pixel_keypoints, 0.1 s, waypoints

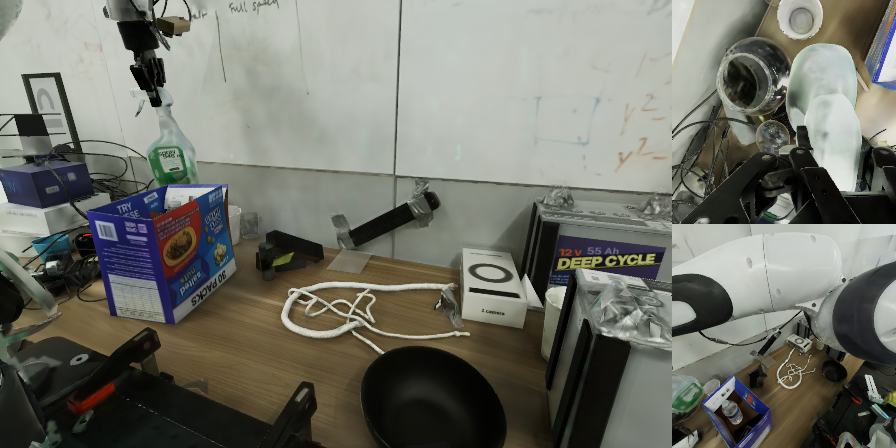R -448 -313 834, 1 83 55, 9 55 -83, 29. Camera 416, -3 -94 -34

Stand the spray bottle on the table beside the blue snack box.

R297162406315256399312257426
